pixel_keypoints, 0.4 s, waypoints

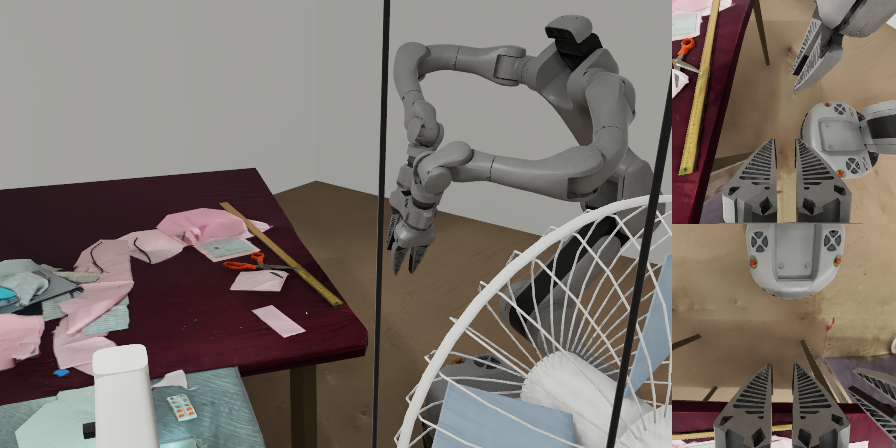R 162 68 2069, -24 94 26, 31 33 -89, 36. L 178 117 1935, -13 72 69, 95 -11 29, 35. Base. Camera 828, 0 -94 -34

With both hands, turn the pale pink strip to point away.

R569476500554532498560540502 L576519500576564499559568501 B520498507
